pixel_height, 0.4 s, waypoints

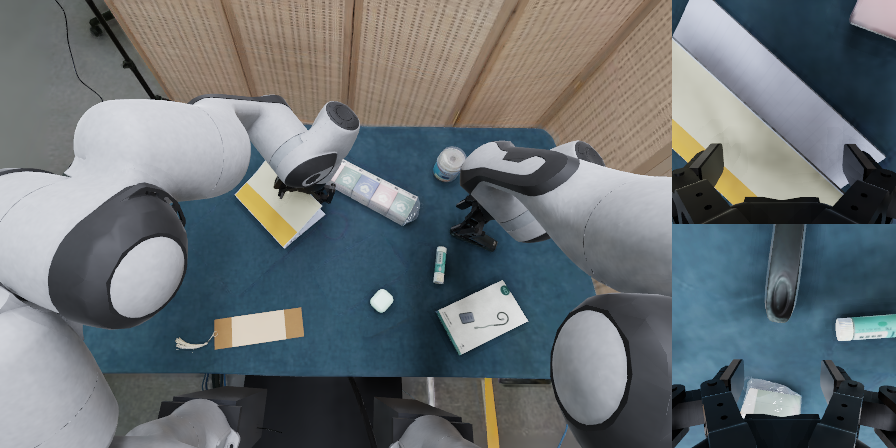R 320 758 334, -26 96 12, -32 3 -95, 56. L -77 808 401, -31 95 -5, 94 30 -13, 85. Camera 858, 2 92 38, 100 -2 0

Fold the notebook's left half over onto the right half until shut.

R486229078495512496503 L304193035502499506501
